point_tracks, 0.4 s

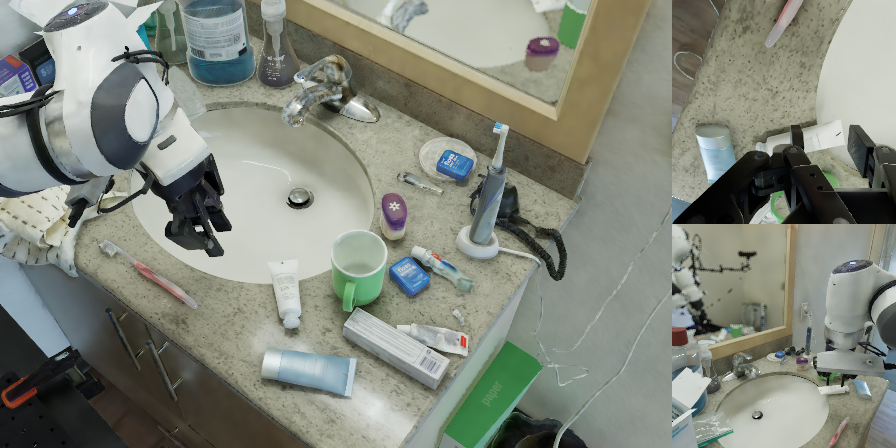R -157 17 949, 29 65 70, 13 -75 64, 39. Camera 874, 0 -60 -80
0: (176.9, 173.5, 0.865)
1: (212.0, 254.5, 0.930)
2: (222.6, 220.1, 0.968)

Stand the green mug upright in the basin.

0: (236.9, 179.4, 0.843)
1: (266.7, 258.5, 0.915)
2: (264.4, 222.9, 0.954)
